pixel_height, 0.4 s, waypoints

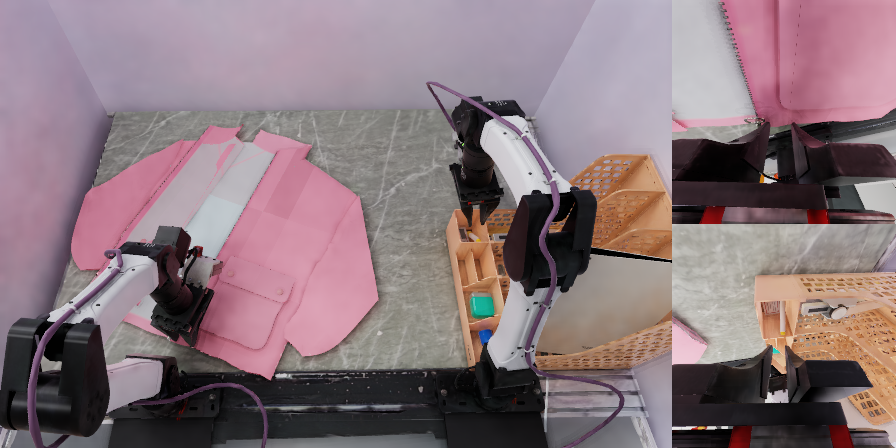R 300 801 503, 17 98 -2, 98 -17 7, 21. L -281 907 286, 10 99 -4, 94 -10 -32, 35. Camera 937, 2 86 52, 100 -2 0

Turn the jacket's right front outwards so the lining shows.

L185335029500500500465
